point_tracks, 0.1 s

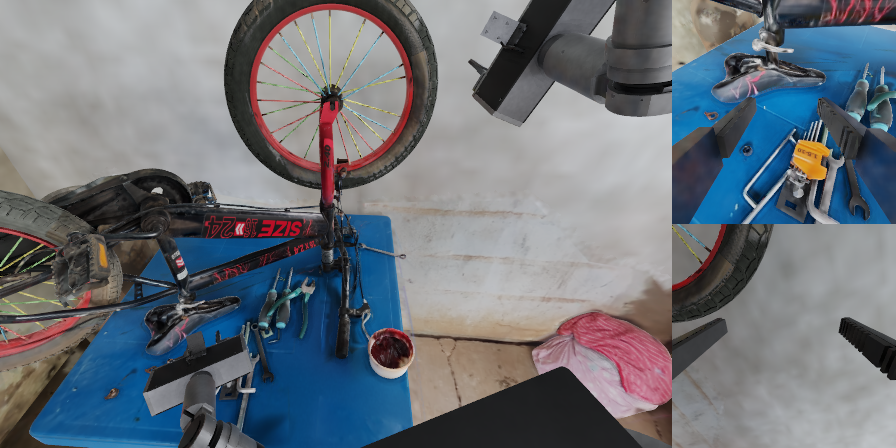R 237 -291 478, 1 -62 78, 35 -73 -59, 92. L -279 248 679, -35 -4 93, 90 -29 33, 51. Base. Head -19 38. Camera 748, 0 -79 -62
0: (532.4, 44.1, 0.384)
1: (472.4, 67.7, 0.511)
2: (520.3, -14.2, 0.445)
10: (202.5, 366.8, 0.567)
11: (221.5, 334.1, 0.691)
12: (186.9, 347.9, 0.667)
base: (0.000, 0.000, 0.000)
head: (-0.328, 0.668)

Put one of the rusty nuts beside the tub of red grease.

0: (532.3, 44.1, 0.384)
1: (472.5, 67.7, 0.511)
2: (520.2, -14.0, 0.446)
10: (187.8, 376.5, 0.570)
11: (206.2, 344.9, 0.693)
12: (172.3, 359.8, 0.667)
